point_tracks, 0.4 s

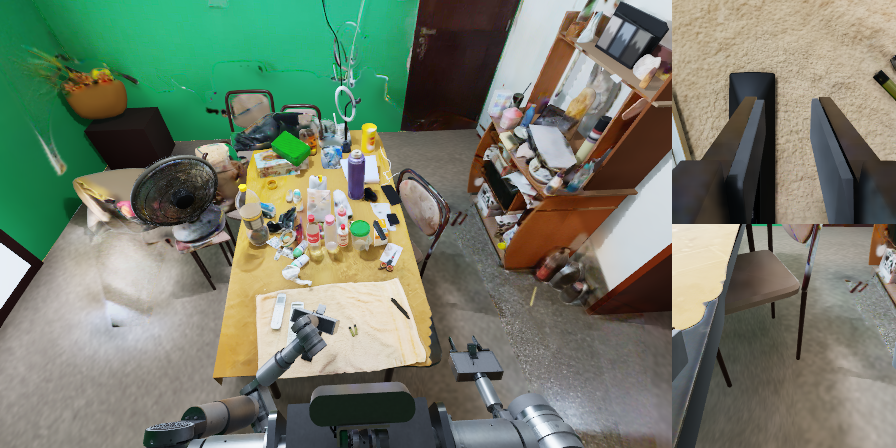R 475 437 1190, -2 -45 89, 100 -5 -1, 80. L -49 357 1188, 18 24 96, 94 23 -23, 17. Camera 1266, -2 -66 -75
0: (475.5, 367.3, 1.082)
1: (449.1, 340.7, 1.190)
2: (475.7, 339.6, 1.189)
10: (315.3, 320.9, 1.073)
11: (327.6, 320.6, 1.183)
12: (318.4, 317.6, 1.192)

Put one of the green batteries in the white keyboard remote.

0: (475.4, 367.8, 1.083)
1: (449.0, 341.2, 1.191)
2: (475.6, 340.0, 1.190)
10: (326.2, 318.6, 1.098)
11: (337.5, 322.1, 1.204)
12: (328.8, 319.0, 1.214)
